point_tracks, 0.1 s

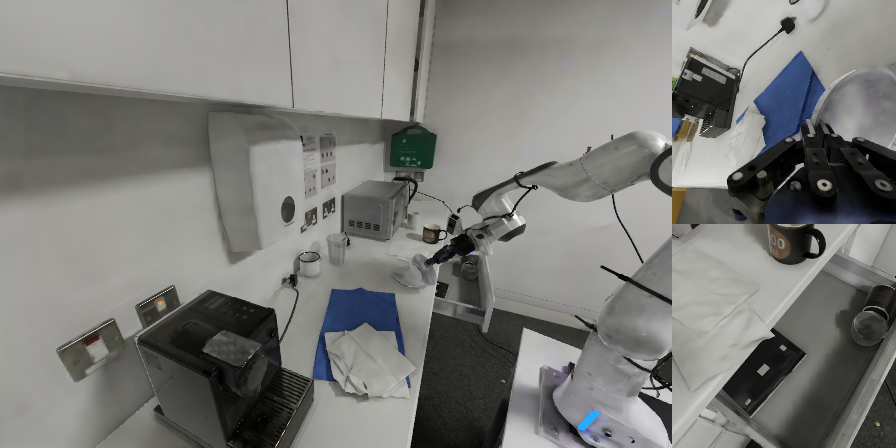R 337 144 916, -87 49 7, 30 41 86, 7. Camera 606, 0 -93 -36
0: (457.7, 247.6, 0.908)
1: (428.2, 262.4, 0.904)
2: (428.0, 264.4, 0.928)

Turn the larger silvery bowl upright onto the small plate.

0: (454.4, 239.6, 0.900)
1: (427.4, 259.4, 0.901)
2: (427.2, 260.0, 0.920)
